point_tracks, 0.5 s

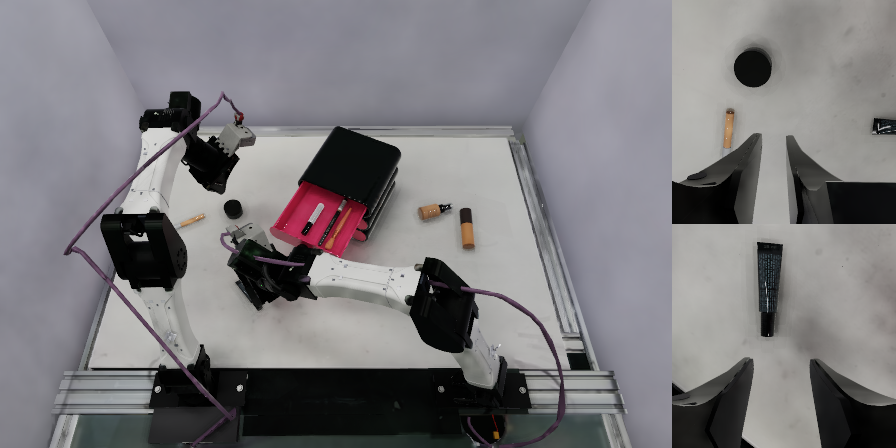R -162 143 915, -44 6 89, 77 -48 42, 40. L -276 -93 975, 33 26 91, 63 66 -41, 20. Camera 965, 0 -51 -86
0: (281.1, 292.3, 0.808)
1: (252.1, 295.3, 0.902)
2: (274.9, 280.5, 0.927)
10: (187.4, 165.7, 0.866)
11: (224.8, 190.4, 0.967)
12: (216.1, 179.9, 0.984)

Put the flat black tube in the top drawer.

0: (263.1, 288.6, 0.845)
1: (232.0, 293.1, 0.931)
2: (253.3, 277.7, 0.961)
10: (166.8, 176.6, 0.910)
11: (206.5, 201.9, 1.003)
12: (200.6, 191.3, 1.023)
